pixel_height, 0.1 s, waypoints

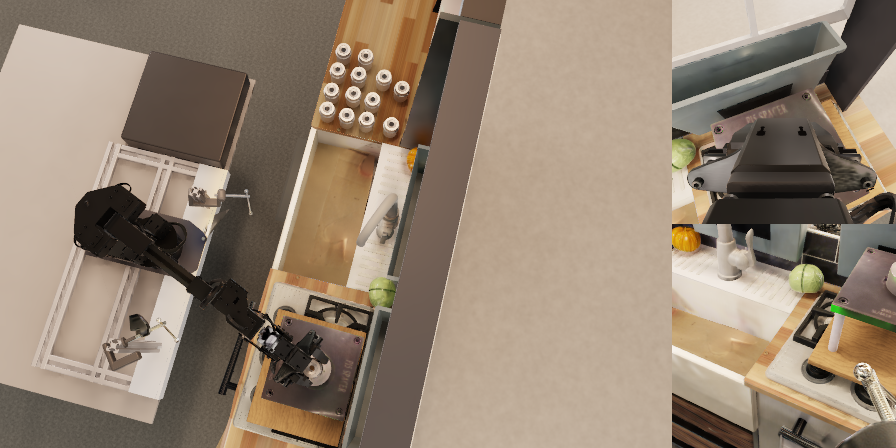R -42 1030 -28, 52 75 -40, -61 0 -79, 34. Camera 1241, 0 98 21, 100 0 0

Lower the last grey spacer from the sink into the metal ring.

R312367196500500500466
